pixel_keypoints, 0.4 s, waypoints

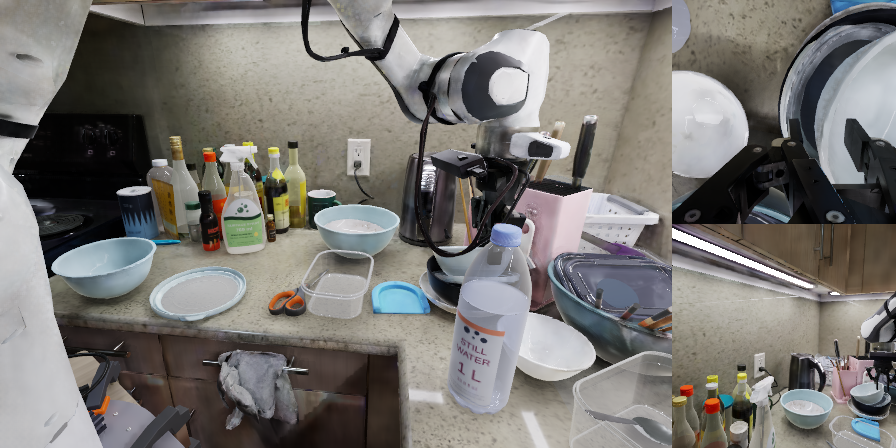R 268 52 611, 0 95 30, -6 -30 95, 36. Camera 400, 0 -93 -36

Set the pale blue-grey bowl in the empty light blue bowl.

R661444501655548529649540472
